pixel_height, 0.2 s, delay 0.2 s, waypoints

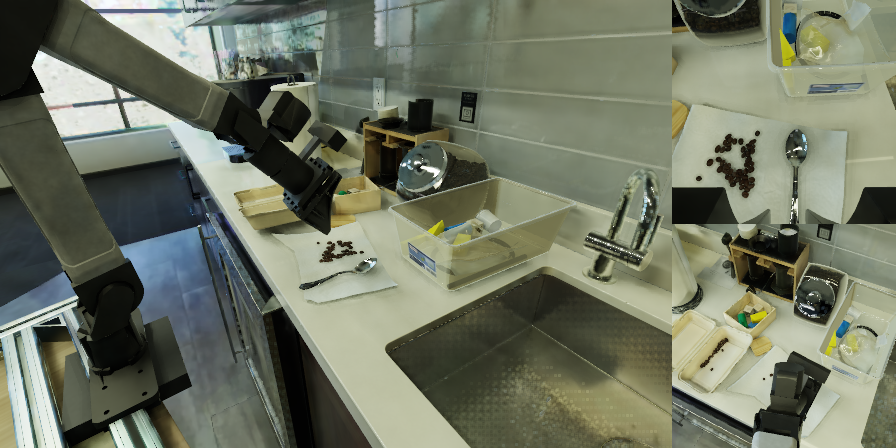R -45 296 578, 61 74 30, 41 3 -91, 29. Camera 418, -3 45 89, 100 6 0

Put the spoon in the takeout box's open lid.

R316242094495505504501
